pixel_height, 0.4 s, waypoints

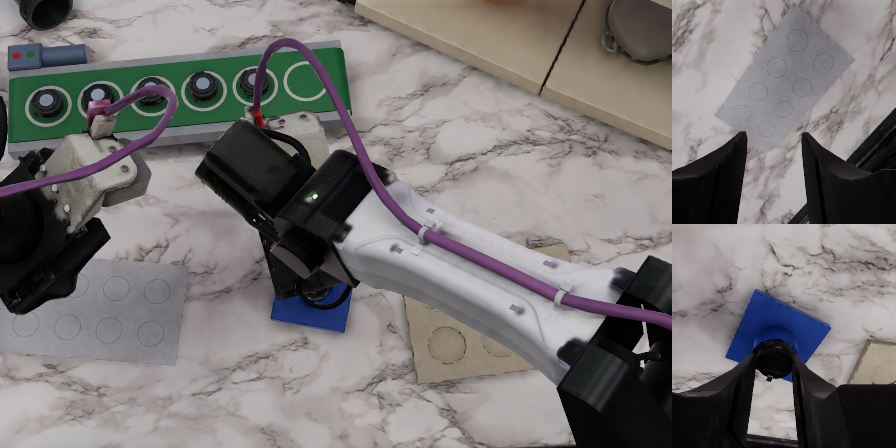R -14 804 253, -8 95 31, 96 -1 29, 30. L -235 720 234, 35 91 23, 56 0 -83, 40. Camera 853, 1 94 35, 100 -1 0

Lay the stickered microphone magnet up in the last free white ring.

R312272049500500500489 L056262133500500500516
